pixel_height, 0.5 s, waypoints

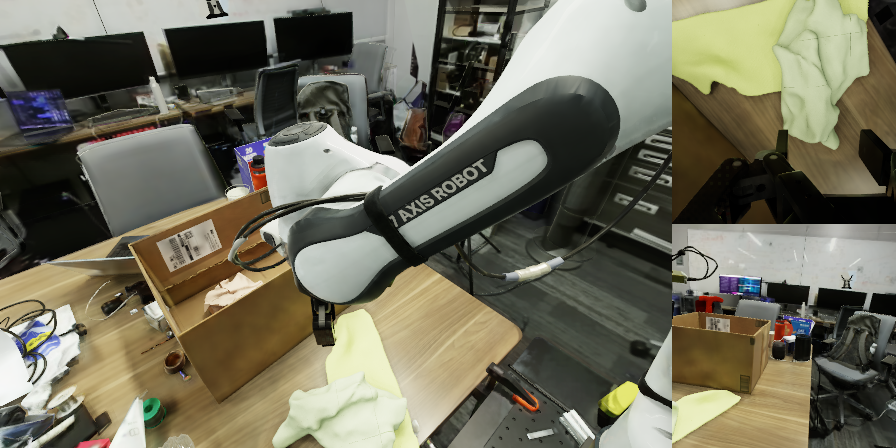R -40 472 347, 3 100 0, 4 0 -100, 52. Camera 761, -3 59 80, 100 6 0

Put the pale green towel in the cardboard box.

R353387126499485503499
